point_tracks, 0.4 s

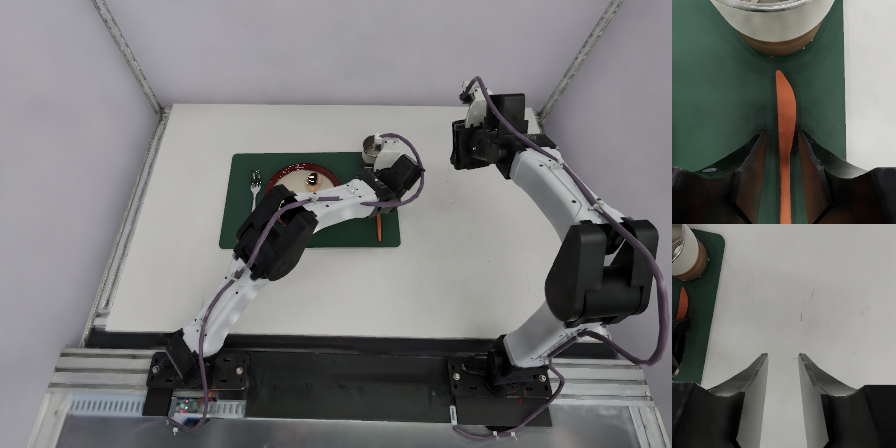R 280 -153 871, -15 -28 95, 98 -18 10, 28. L 108 -87 1001, 0 -36 93, 100 2 0, 24. Camera 853, -1 -49 -87
0: (487.2, 163.3, 0.757)
1: (449.6, 158.0, 0.869)
2: (469.8, 154.5, 0.873)
10: (382.4, 205.5, 0.889)
11: (386.0, 190.9, 1.001)
12: (368.9, 190.5, 1.001)

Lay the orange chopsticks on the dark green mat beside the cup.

10: (381.7, 205.8, 0.890)
11: (385.3, 191.0, 1.002)
12: (368.3, 190.7, 1.002)
